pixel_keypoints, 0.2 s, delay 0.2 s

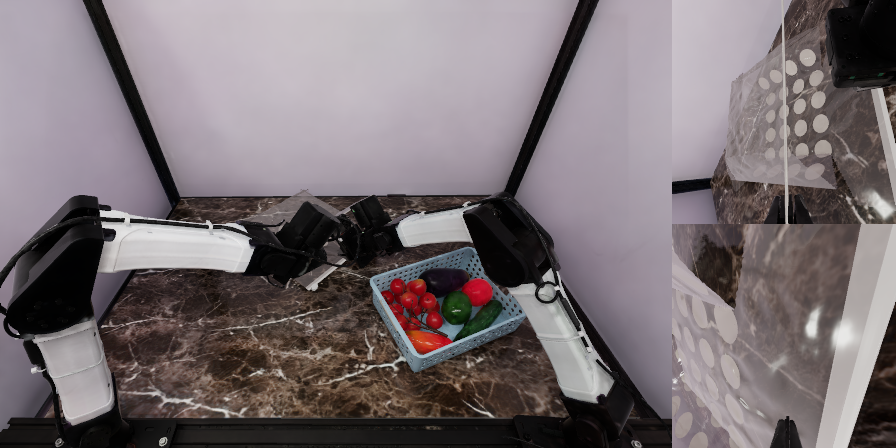R 15 78 901, -51 26 82, 55 83 9, 0. L -66 34 732, 4 -15 99, 49 86 11, 1. Camera 658, -1 -77 -64

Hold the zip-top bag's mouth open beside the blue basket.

R533534505507547505511556503 L463537486472519487469511487
